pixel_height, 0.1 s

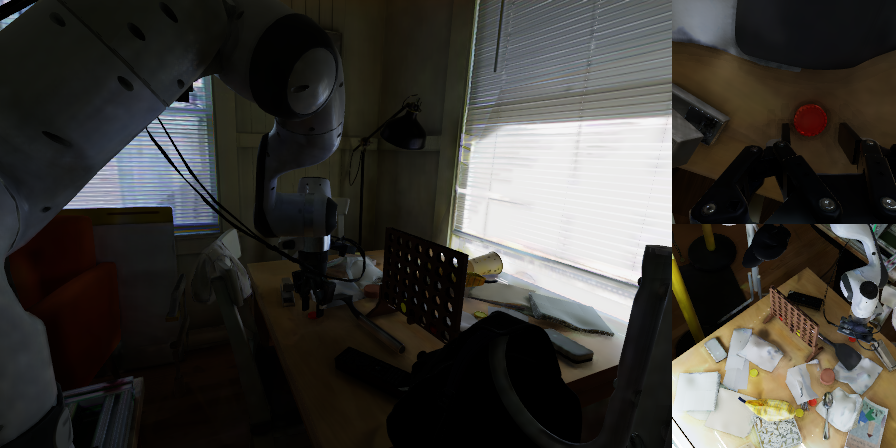R -52 409 795, 0 100 -2, 74 -1 -67, 51. Camera 431, 0 22 98, 100 -2 0

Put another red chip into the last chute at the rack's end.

R313312015502500500501
